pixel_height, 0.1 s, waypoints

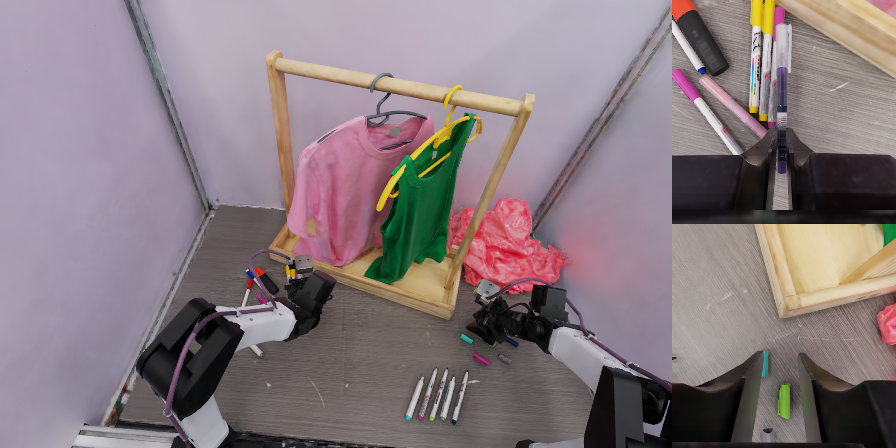R 360 788 407, -58 58 57, 60 -17 78, 32. L -80 815 474, -15 63 76, 98 2 18, 9. Camera 864, 1 73 69, 100 -1 0

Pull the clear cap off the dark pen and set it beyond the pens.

R461322080496480500501 L314306085506521504491
